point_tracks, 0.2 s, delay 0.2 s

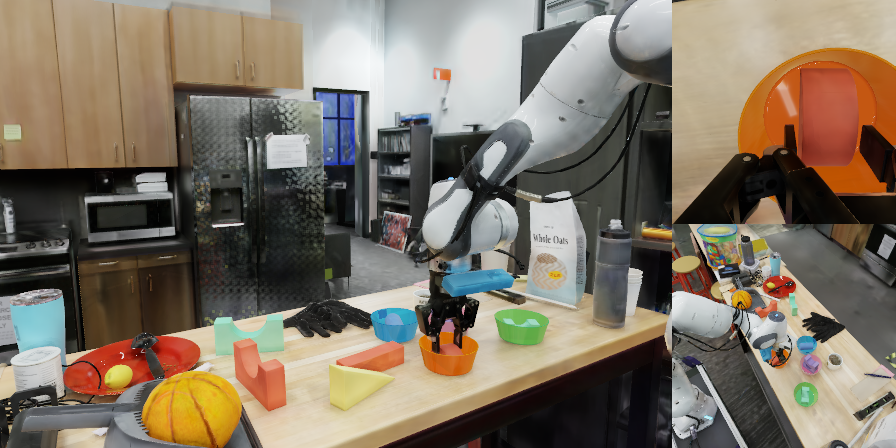R 229 251 936, 2 99 16, -93 8 -35, 50. Camera 440, -2 -99 -15
0: (447.9, 289.8, 0.917)
1: (461.2, 343.0, 0.948)
2: (432.2, 348.8, 0.924)

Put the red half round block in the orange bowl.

0: (448.5, 243.5, 0.903)
1: (461.9, 299.1, 0.934)
2: (432.7, 303.8, 0.910)
